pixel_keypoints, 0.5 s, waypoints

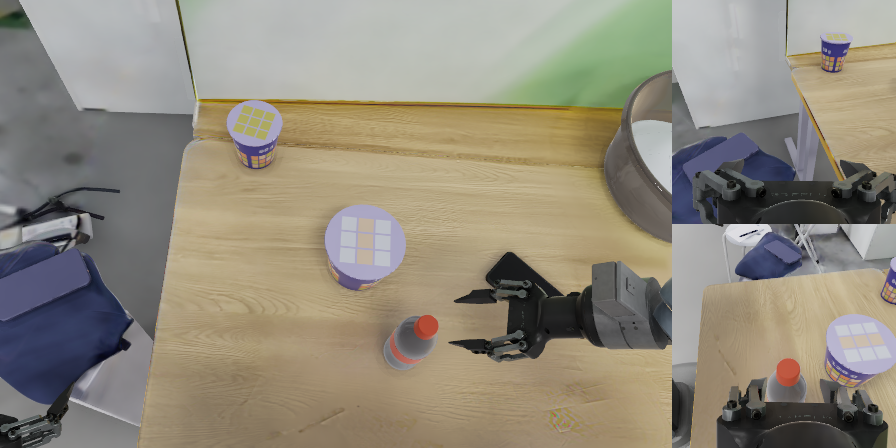R 166 133 721, -70 17 69, 22 -88 43, 57. L -401 199 710, 12 -46 88, 97 25 0, 103. Camera 907, 10 -43 -90

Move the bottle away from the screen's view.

R669647551589673557593635533
